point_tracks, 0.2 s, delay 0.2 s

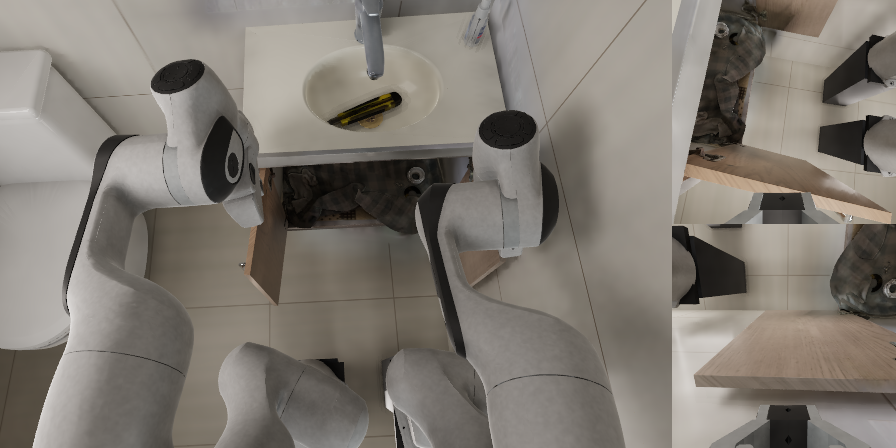R 305 -21 805, 30 36 88, -3 -92 39, 0. L -143 -67 780, 18 41 89, 17 88 -44, 0. Camera 1199, -2 -33 -94
0: (502.2, 184.2, 0.699)
1: (500.7, 217.5, 0.801)
2: (498.8, 207.8, 0.809)
10: (230.5, 149.6, 0.673)
11: (257.6, 191.6, 0.776)
12: (256.6, 182.3, 0.785)

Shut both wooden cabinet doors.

0: (513.2, 190.7, 0.699)
1: (512.8, 219.3, 0.803)
2: (511.0, 209.3, 0.809)
10: (221.2, 181.4, 0.687)
11: (243.3, 215.6, 0.795)
12: (243.9, 205.6, 0.802)
